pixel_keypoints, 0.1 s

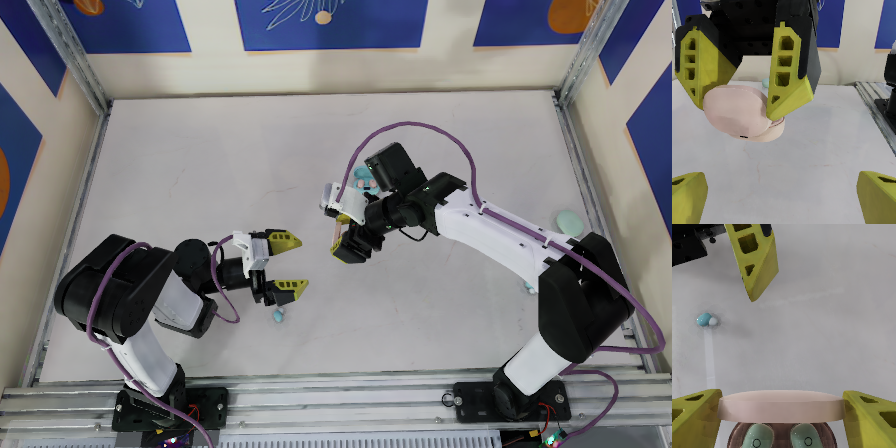R 6 21 924, -67 30 68, 17 -83 54, 60. L -65 71 910, 99 -15 8, 17 84 -51, 73. Camera 959, -2 -51 -86

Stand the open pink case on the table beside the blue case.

R562471515508510529524466521 L398575500468595498461524501
